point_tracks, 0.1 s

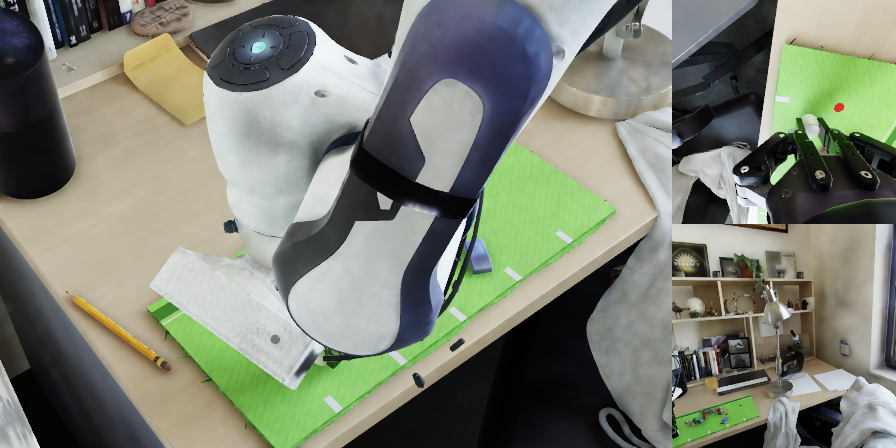R -10 106 833, 10 61 79, -76 -46 45, 23. Camera 701, -1 -70 -71
0: (307.7, 265.9, 0.739)
1: (343.2, 357.3, 0.824)
2: (306.1, 331.7, 0.843)

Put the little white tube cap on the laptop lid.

0: (317.6, 194.6, 0.722)
1: (344.3, 284.5, 0.814)
2: (325.4, 274.3, 0.822)
